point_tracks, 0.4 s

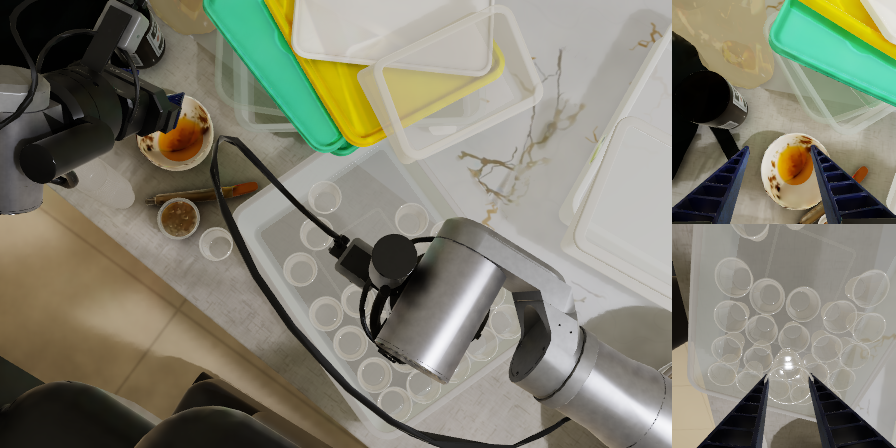R 98 108 840, -3 15 99, 59 -80 14, 40. L -223 -173 882, 27 -38 88, 89 44 -8, 64. Camera 965, 0 -17 -99
0: (436.5, 312.0, 0.722)
1: (404.3, 335.7, 0.836)
2: (433.4, 294.3, 0.845)
10: (103.1, 107.5, 0.775)
11: (186.5, 99.1, 0.878)
12: (127.8, 70.4, 0.885)

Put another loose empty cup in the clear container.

0: (355.2, 256.2, 0.744)
1: (333.1, 283.2, 0.860)
2: (366.8, 248.8, 0.867)
10: (103.2, 107.5, 0.775)
11: (186.2, 98.9, 0.878)
12: (128.4, 70.8, 0.885)
